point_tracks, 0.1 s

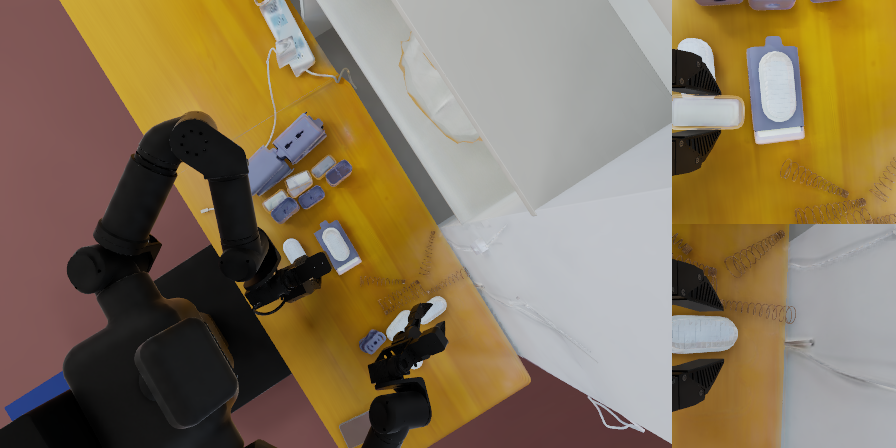R 258 243 1210, 52 -34 78, 57 82 -3, 51. L -61 122 1184, 23 -7 97, 43 90 -4, 34. Camera 1287, 1 -4 -100
0: (416.0, 340.5, 1.116)
1: (425.8, 305.1, 1.211)
2: (441.3, 327.1, 1.209)
10: (297.6, 280.1, 1.068)
11: (316.7, 280.7, 1.183)
12: (307.8, 261.7, 1.185)

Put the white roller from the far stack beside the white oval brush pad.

0: (415.9, 340.5, 1.116)
1: (426.0, 305.2, 1.211)
2: (441.2, 327.0, 1.209)
10: (298.2, 297.4, 1.073)
11: (315.1, 291.8, 1.189)
12: (312.5, 284.6, 1.190)
